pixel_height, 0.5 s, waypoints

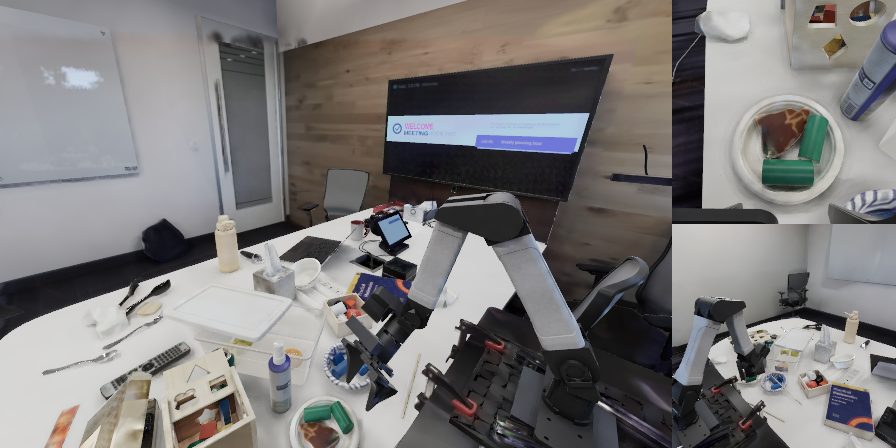R 70 570 456, -65 66 -37, -51 -2 86, 74. Camera 648, 1 34 94, 100 -3 0

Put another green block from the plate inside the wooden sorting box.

R354400057497502498499
